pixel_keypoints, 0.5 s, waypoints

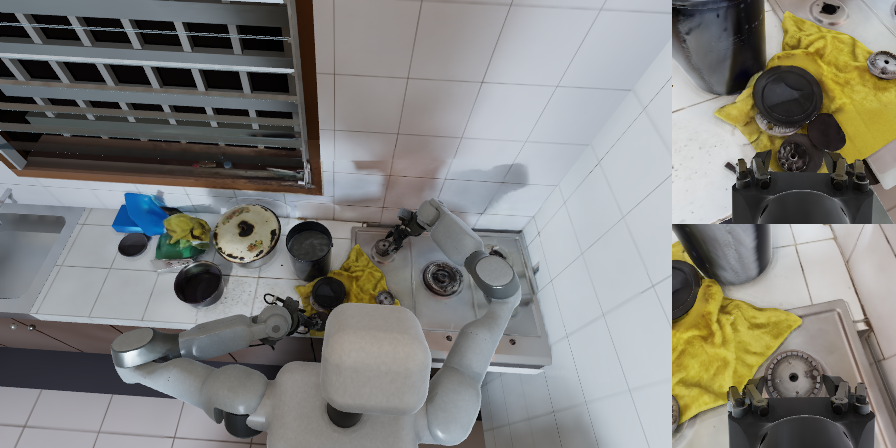R 195 87 1483, -41 41 81, 24 -81 53, 74. L -82 323 1313, 32 13 94, 87 35 -35, 67. Camera 1351, 0 -55 -83

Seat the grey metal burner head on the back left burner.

R565514511547539518550523503 L464646499486647505467632498
